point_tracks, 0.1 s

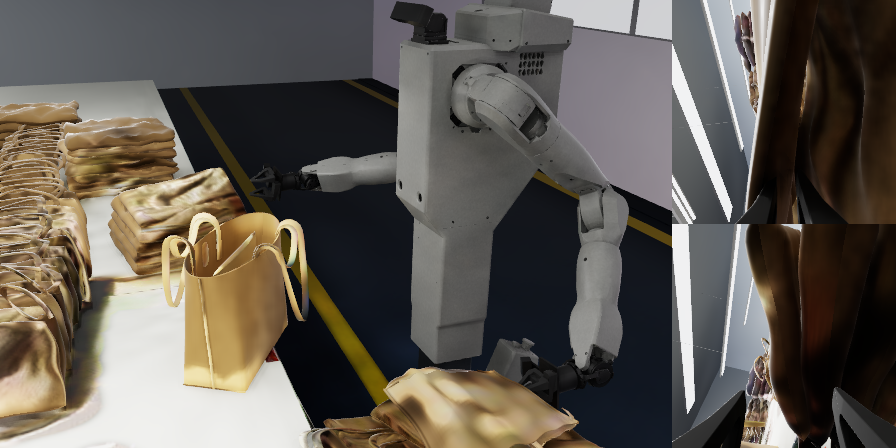R -277 -124 2461, -87 16 -47, -15 82 56, 54. L 403 377 1641, -93 18 -32, 9 95 28, 12. Camera 909, 0 -94 -34
0: (285.7, 182.2, 2.517)
1: (254.4, 177.6, 2.441)
2: (252.5, 196.3, 2.482)
10: (561.4, 379.2, 1.679)
11: (516.8, 399.1, 1.645)
12: (516.5, 386.4, 1.636)

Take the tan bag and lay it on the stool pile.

0: (285.7, 182.2, 2.517)
1: (254.4, 177.5, 2.441)
2: (252.5, 196.4, 2.482)
10: (562.0, 380.0, 1.677)
11: (517.3, 397.8, 1.642)
12: (517.0, 389.9, 1.637)
